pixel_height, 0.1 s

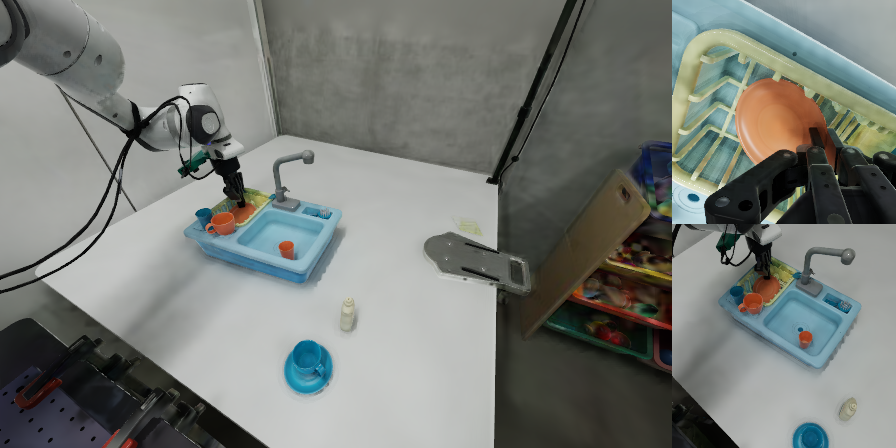R -310 470 691, 12 99 -6, -8 7 99, 10. Camera 564, 0 63 78, 100 0 0

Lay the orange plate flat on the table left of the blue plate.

R238202108500500500490
